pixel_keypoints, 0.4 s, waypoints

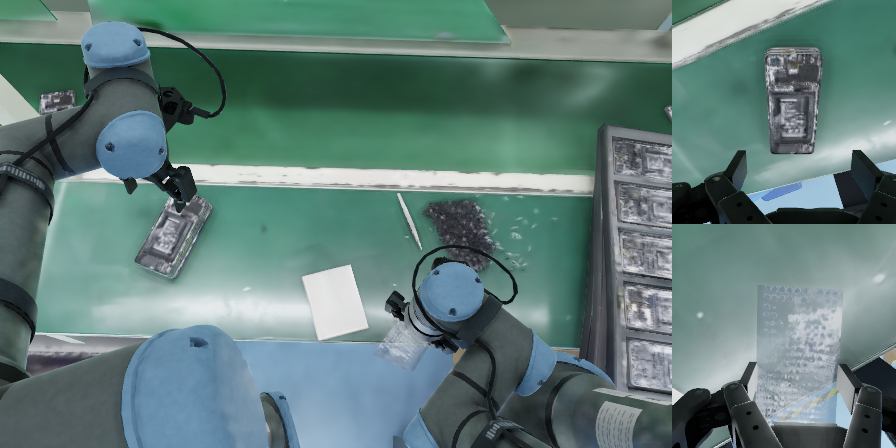R 147 197 947, -1 36 93, 80 56 -21, 70. L -306 -41 875, -11 57 81, 93 35 -12, 88. Camera 958, 1 -36 -93

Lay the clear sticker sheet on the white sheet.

R590632463563634466595670469 L309392500
